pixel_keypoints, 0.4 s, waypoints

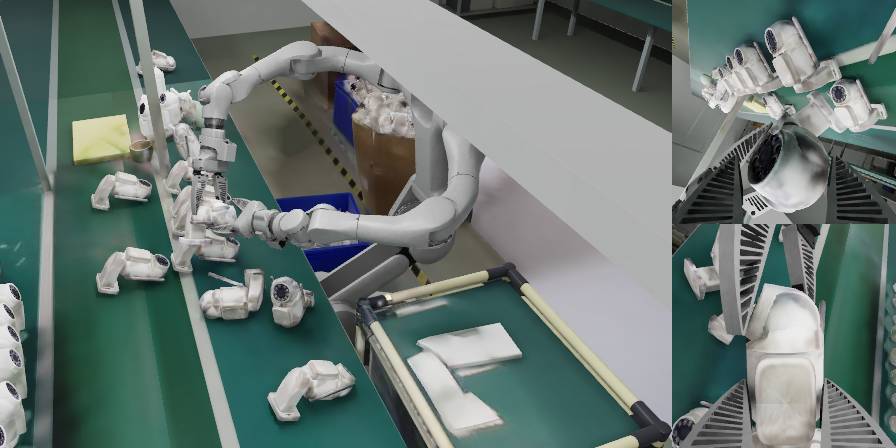R -375 -39 1822, -8 99 6, -70 -1 -71, 79. L -319 -23 1773, -70 -11 71, -51 78 -38, 96. Base. Camera 1268, 0 -83 -56

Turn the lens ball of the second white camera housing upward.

R376419500381481492365480508 L414496499378511501399468498 B500500500
